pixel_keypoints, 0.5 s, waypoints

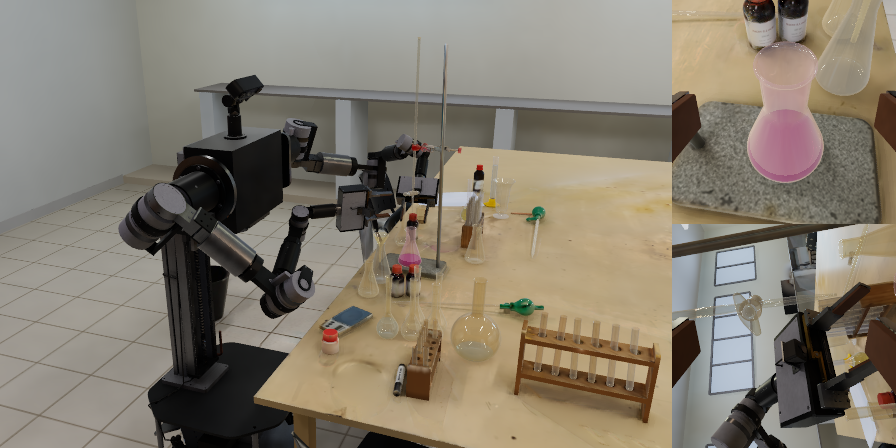R 164 -63 2003, 94 -10 33, -6 88 47, 71. L 263 -19 2114, -20 81 -55, -97 -9 23, 73. Camera 874, 0 -94 -34

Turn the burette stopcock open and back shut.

R522464500554435509557481494 L581450500562490501592493499
